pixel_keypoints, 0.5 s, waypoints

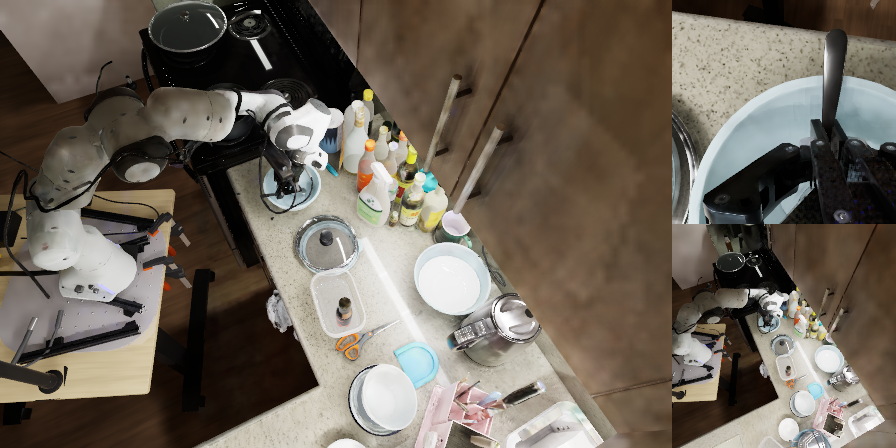R -182 -95 1382, -42 65 63, -57 -73 38, 9. Camera 1185, 2 -47 -88

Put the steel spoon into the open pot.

R448382454436430457433423455
